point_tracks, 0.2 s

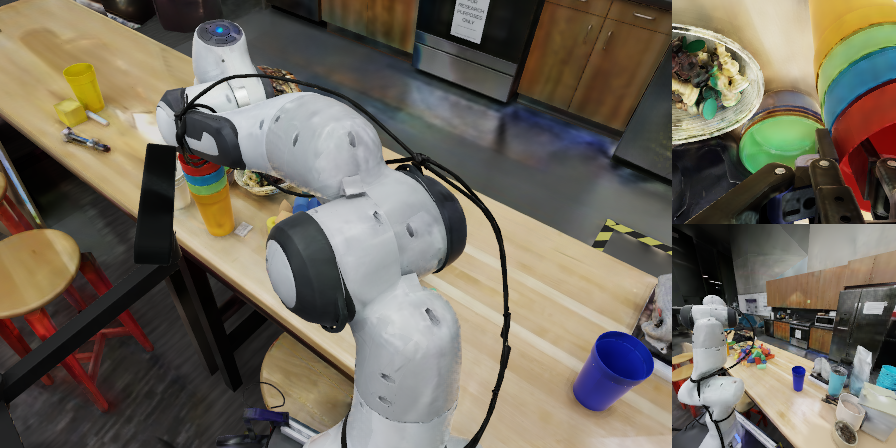R -251 -155 1037, -22 41 88, -86 35 -37, 15. Camera 871, -1 -68 -73
0: (219.0, 117.9, 0.931)
1: (226.6, 149.5, 1.044)
2: (211.2, 154.3, 1.031)

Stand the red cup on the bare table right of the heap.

0: (218.4, 116.1, 0.932)
1: (222.4, 148.9, 1.042)
2: (213.6, 151.7, 1.034)
